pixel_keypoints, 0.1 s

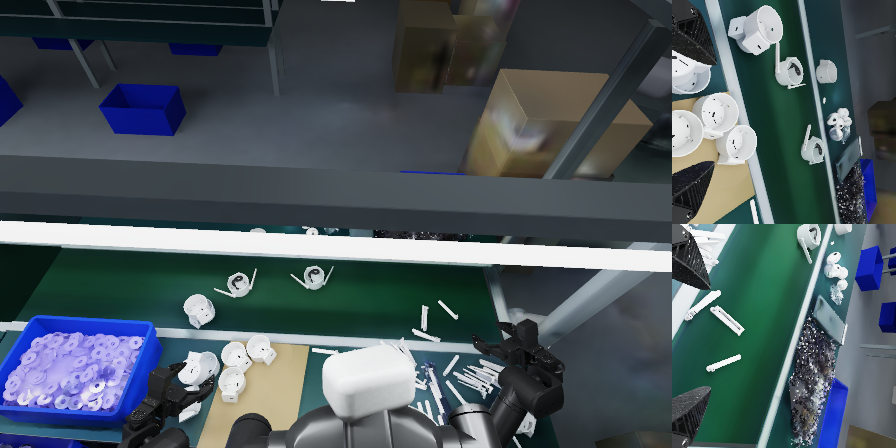R 490 348 1167, -31 -21 93, 92 -31 24, 92. L -414 443 1072, 26 -22 94, 94 29 -19, 92. Camera 1383, 2 -63 -77

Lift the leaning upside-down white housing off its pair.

L337750510380725510348705511
